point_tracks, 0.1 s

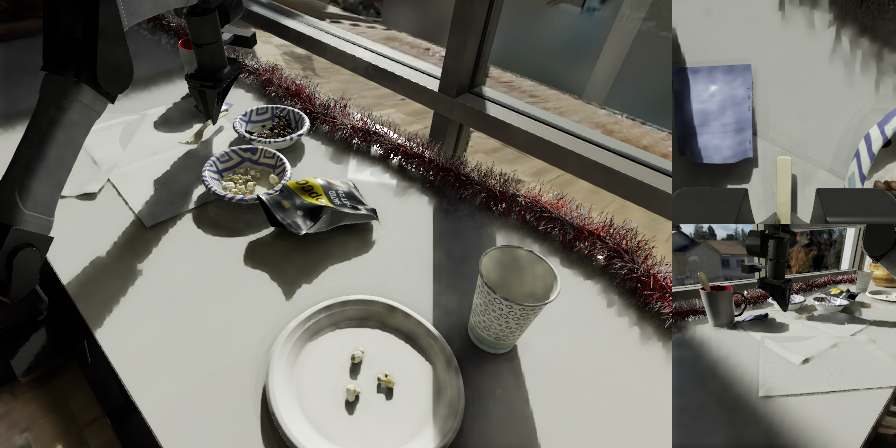R -249 -210 876, 1 67 74, 93 26 -24, 9. Camera 476, 3 -74 -67
0: (196.0, 61.3, 0.787)
1: (204.5, 116.8, 0.879)
2: (217.0, 119.7, 0.872)

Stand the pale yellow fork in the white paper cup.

0: (189.1, 43.8, 0.740)
1: (205.9, 102.3, 0.837)
2: (214.2, 104.8, 0.830)
